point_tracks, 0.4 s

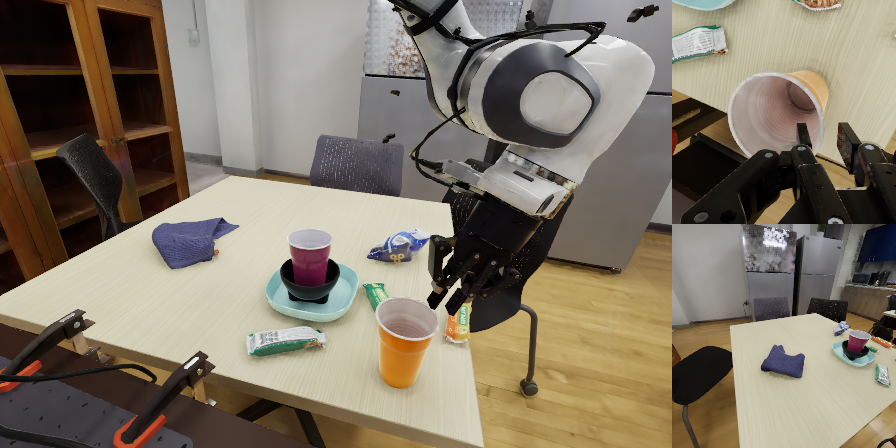R 155 112 470, -40 83 39, 92 34 20, 27. Camera 440, 4 -90 -43
0: (493.2, 233.7, 0.423)
1: (430.1, 297.3, 0.465)
2: (458.0, 307.1, 0.475)

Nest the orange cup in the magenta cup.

0: (487.2, 247.8, 0.430)
1: (425.5, 309.0, 0.473)
2: (453.3, 318.6, 0.482)
